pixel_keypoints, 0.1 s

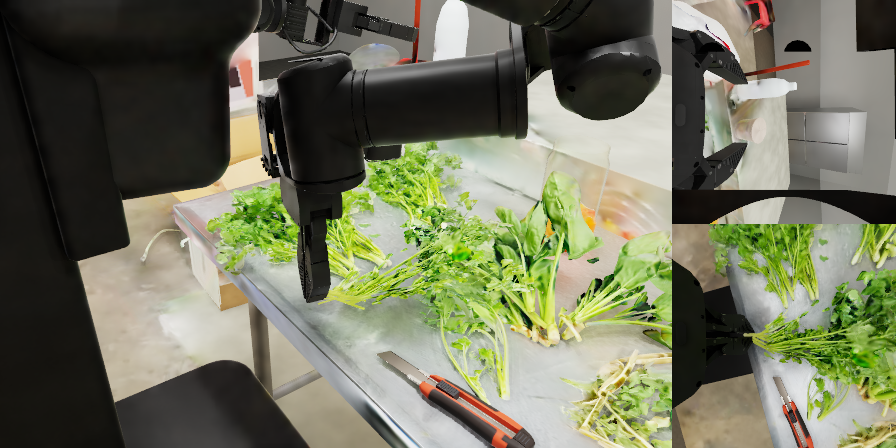R -29 90 758, 2 88 48, 36 44 -82, 6. L 144 -386 1123, 87 3 49, 43 44 -79, 108. Camera 496, 0 -88 -48

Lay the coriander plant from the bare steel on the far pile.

R470442472474558474480570479 L521196500589223500555207500
